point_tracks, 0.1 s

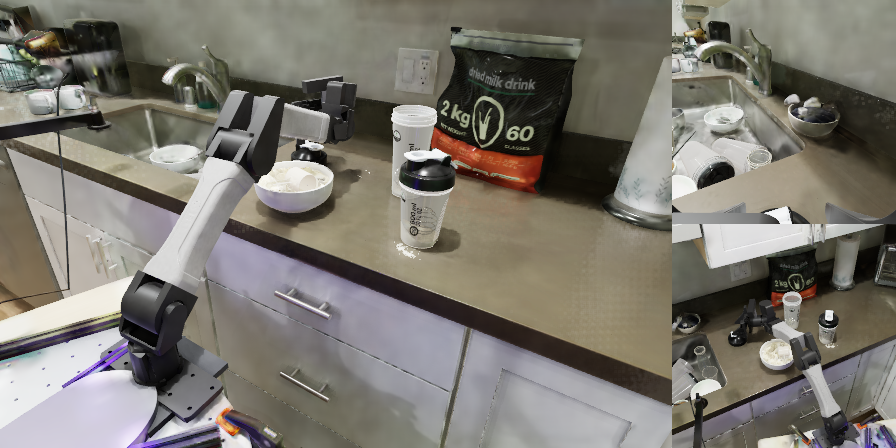R -67 -232 1108, -46 -34 82, 89 -27 38, 73. Camera 427, 1 -87 -50
0: (330.7, 142.1, 1.009)
1: (293.0, 136.9, 1.090)
2: (326.1, 130.1, 1.125)

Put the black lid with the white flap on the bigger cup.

0: (329.9, 150.4, 1.027)
1: (292.7, 144.9, 1.107)
2: (325.2, 139.2, 1.145)
